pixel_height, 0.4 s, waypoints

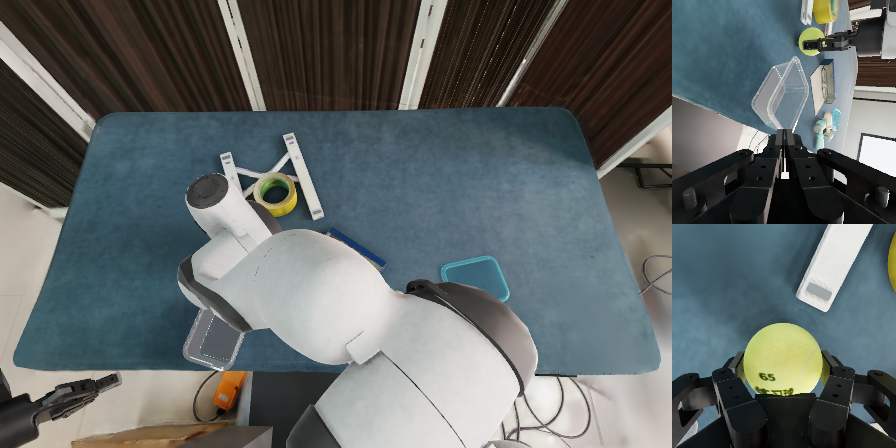R -203 831 273, 0 100 0, 71 0 71, 61. L -415 721 -2, 73 53 44, 45 -85 27, 1. Camera 870, 0 92 39, 100 0 0

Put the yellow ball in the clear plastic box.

R242248144500493500460 L109383149500500500499
